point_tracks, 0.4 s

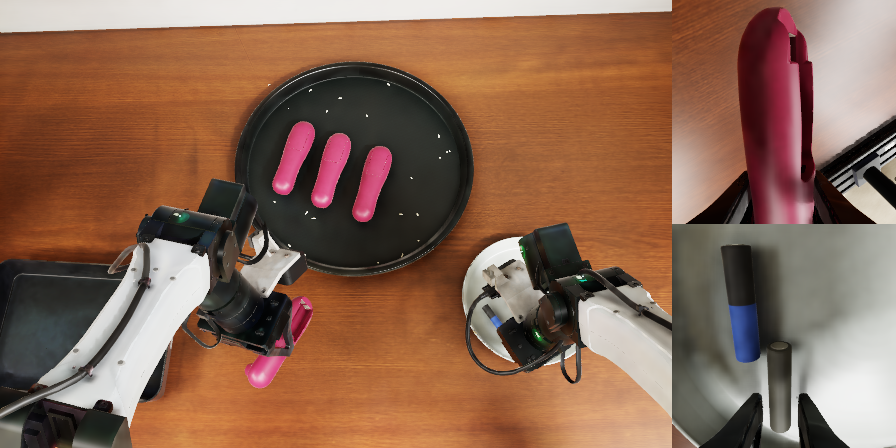R 258 161 904, -3 35 94, 86 -48 20, 18. L -74 148 818, 38 56 74, 84 13 -53, 28. Camera 925, -3 -37 -93
0: (554.3, 323.8, 0.791)
1: (513.6, 348.9, 0.900)
2: (536.1, 334.6, 0.908)
10: (227.6, 297.4, 0.730)
11: (291.9, 348.0, 0.806)
12: (261.1, 339.2, 0.831)

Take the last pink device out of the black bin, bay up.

0: (554.4, 323.8, 0.791)
1: (513.5, 349.1, 0.900)
2: (536.5, 334.4, 0.908)
10: (323.4, 295.4, 0.769)
11: (394.3, 362.0, 0.796)
12: (376.7, 357.2, 0.828)
